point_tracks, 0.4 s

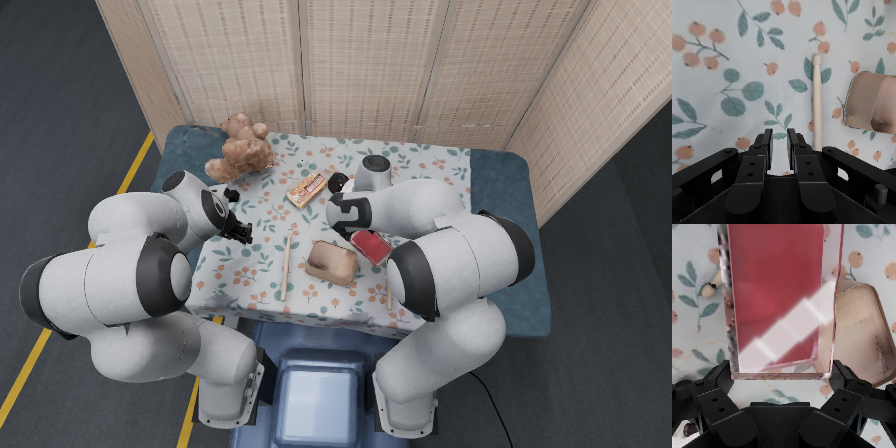R 68 20 1206, -9 51 85, -73 55 -41, 83. L -281 47 1181, 33 46 83, 94 -7 -33, 14. Camera 1196, 1 -48 -88
0: (363.4, 209.6, 1.104)
1: (369.0, 221.5, 1.227)
2: (345.9, 239.5, 1.186)
10: (222.9, 221.1, 1.082)
11: (249.9, 238.8, 1.175)
12: (240.3, 239.5, 1.187)

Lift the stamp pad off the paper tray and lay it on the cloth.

0: (391.0, 205.3, 1.118)
1: (387.7, 222.5, 1.232)
2: (371.8, 229.3, 1.207)
10: (243.6, 223.3, 1.086)
11: (271.6, 239.3, 1.176)
12: (262.9, 237.9, 1.193)
